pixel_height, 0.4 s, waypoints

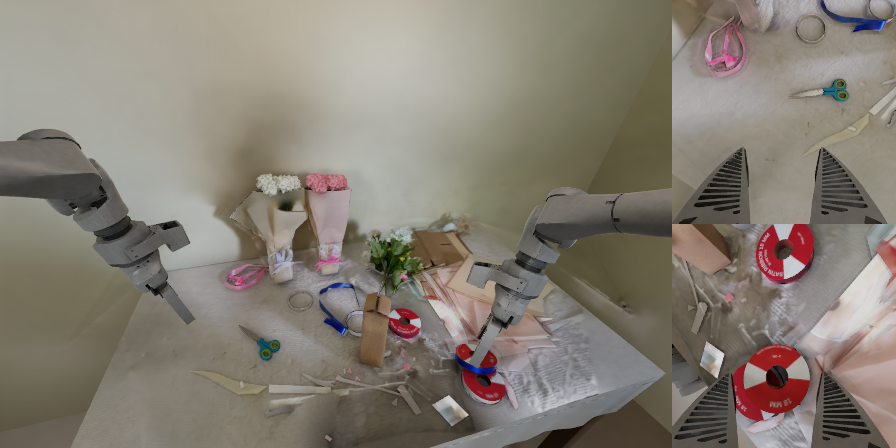R 347 614 411, -27 94 -19, 57 32 76, 109. L -378 503 451, 12 99 12, 73 0 -69, 94. Base. Camera 667, 0 52 85, 100 1 0

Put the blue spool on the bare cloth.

R478356035500500501501 L180306164500500500502 B500500500
